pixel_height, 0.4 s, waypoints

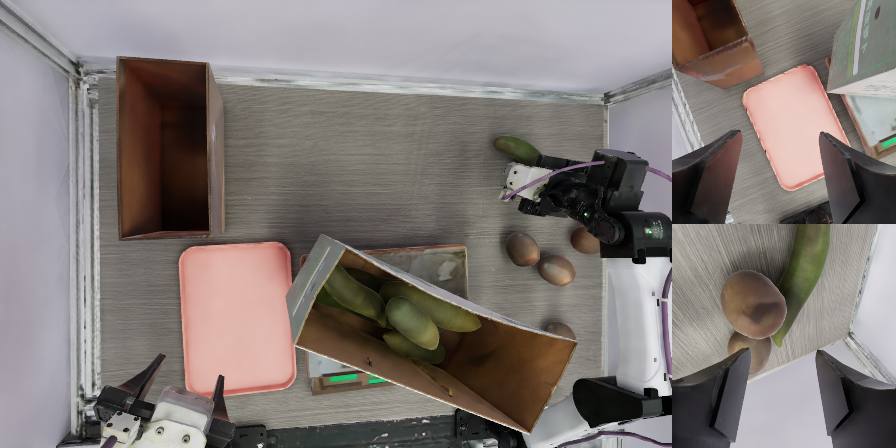R 546 719 78, 2 91 41, 11 -41 91, 54. L -86 471 -172, 29 64 72, 93 0 -38, 65. Camera 852, 17 99 -1, 99 -17 0

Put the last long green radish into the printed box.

R553194114496487497534 L189375381500500500499
